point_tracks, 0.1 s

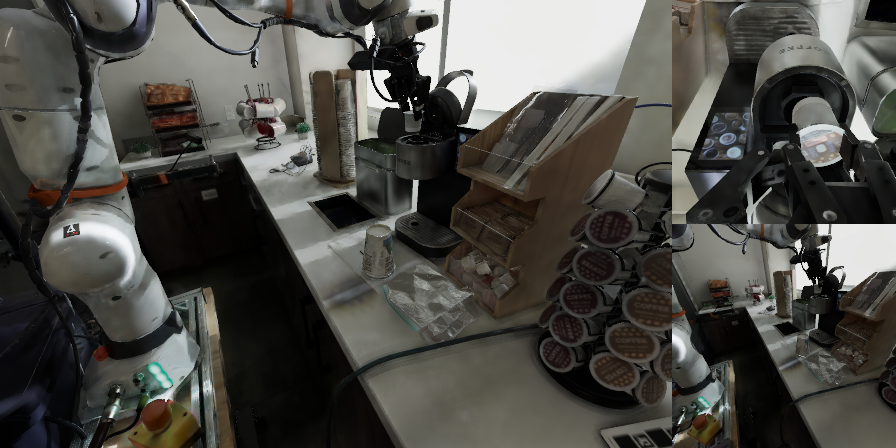R 191 -273 723, 35 73 59, -48 -40 78, 36. Camera 485, -8 -87 -48
0: (401.9, 63.5, 0.652)
1: (420.6, 115.4, 0.701)
2: (405.0, 113.1, 0.745)

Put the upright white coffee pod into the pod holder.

0: (402.7, 63.4, 0.650)
1: (416.4, 114.8, 0.712)
2: (410.8, 114.0, 0.728)
